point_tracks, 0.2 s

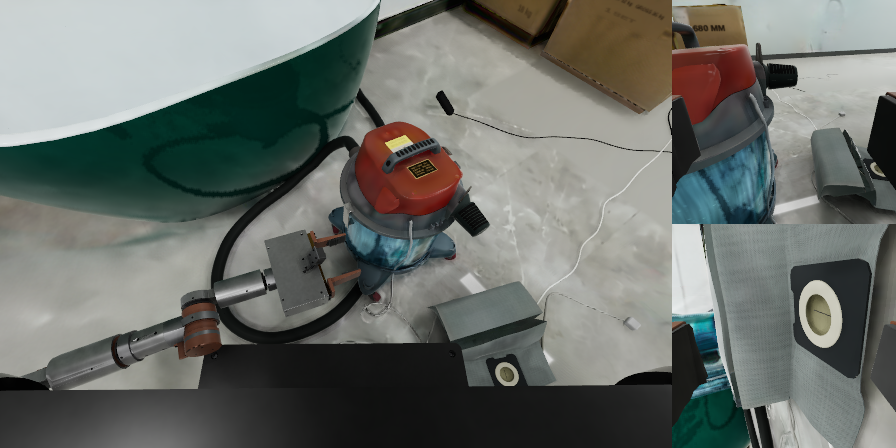R 491 447 789, -10 -57 81, 5 81 58, 72. L 20 63 630, 94 -26 21, 34 82 -47, 71. Base. Camera 994, 1 -50 -86
0: (568.7, 462.7, 0.692)
1: (540.9, 396.0, 0.763)
2: (529.4, 414.0, 0.816)
10: (287.0, 274.3, 0.605)
11: (354.7, 276.8, 0.609)
12: (338.4, 236.8, 0.652)
base: (0.000, 0.000, 0.000)

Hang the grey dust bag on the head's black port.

0: (566.6, 463.2, 0.697)
1: (540.1, 396.7, 0.766)
2: (528.1, 414.1, 0.821)
10: (287.1, 274.3, 0.605)
11: (354.8, 277.0, 0.609)
12: (338.4, 236.6, 0.652)
base: (0.000, 0.000, 0.001)
